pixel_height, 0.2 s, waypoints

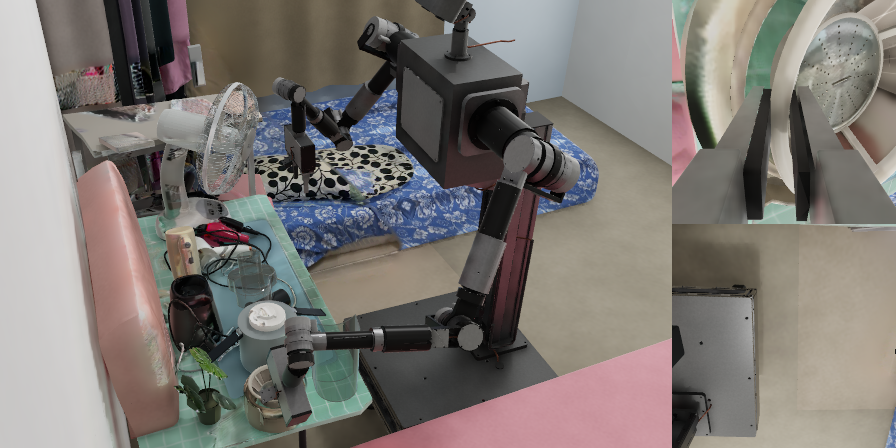R -108 1181 1957, 0 100 0, -38 0 93, 82. L -124 1265 1154, -20 87 46, -32 -50 80, 6. Camera 1353, 0 56 83, 100 0 0

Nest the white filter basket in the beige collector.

R301182172500500500500 L281402080500501499494
